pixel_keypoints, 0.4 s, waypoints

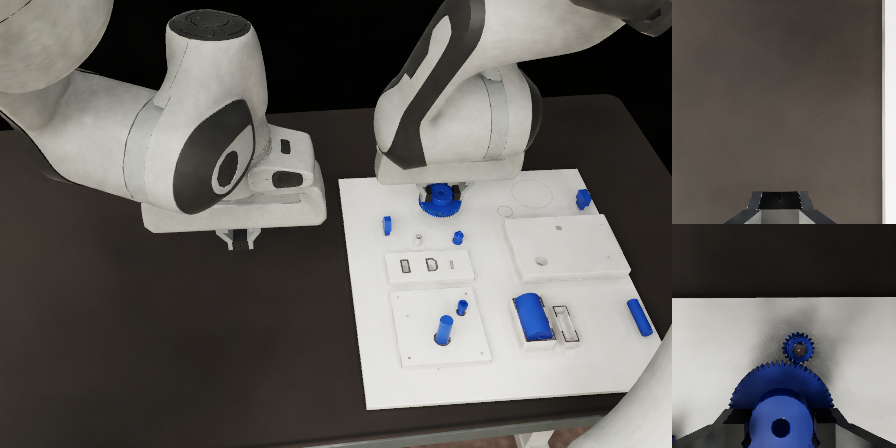R 154 -45 942, -2 67 74, 100 -5 7, 33. L -112 18 762, -2 67 74, 100 -5 7, 0. Camera 708, 2 -67 -74

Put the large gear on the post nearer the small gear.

R617368509597463509611462507 L395411500
